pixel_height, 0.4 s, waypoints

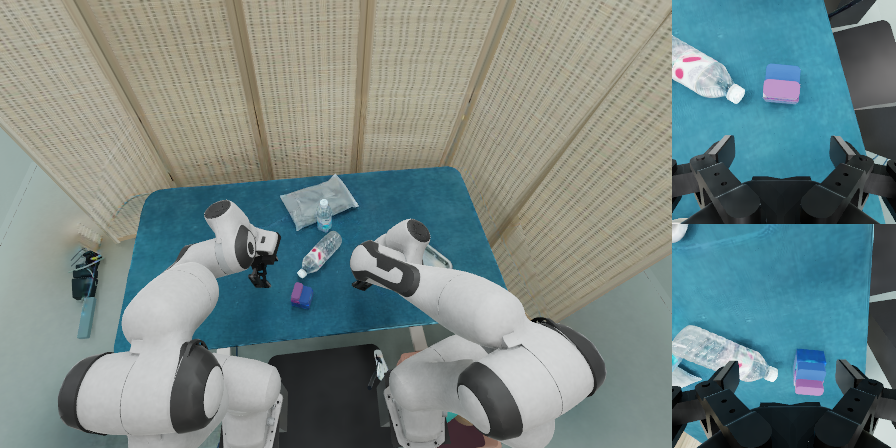R 77 1031 494, -41 91 9, -14 4 -99, 85. L -193 1021 486, 27 96 -6, -15 -2 -99, 85. Camera 1217, 1 84 55, 100 -1 0

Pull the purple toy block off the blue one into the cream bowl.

R329286114500507521500 L286281135499510481500
